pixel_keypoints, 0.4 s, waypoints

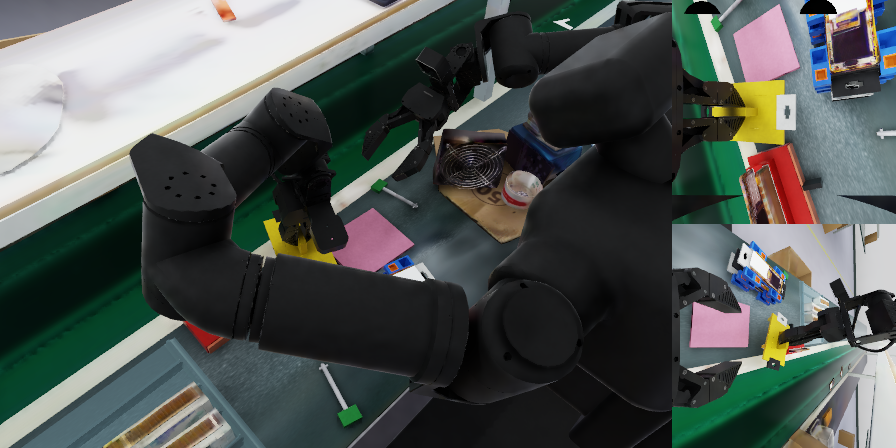R 86 -110 1018, -61 79 6, -68 -56 47, 75. L -69 22 975, -9 41 91, -93 28 -22, 12. Camera 862, 0 -64 -77

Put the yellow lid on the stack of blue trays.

R582342500560434502528399499 L477462430476497448487503437
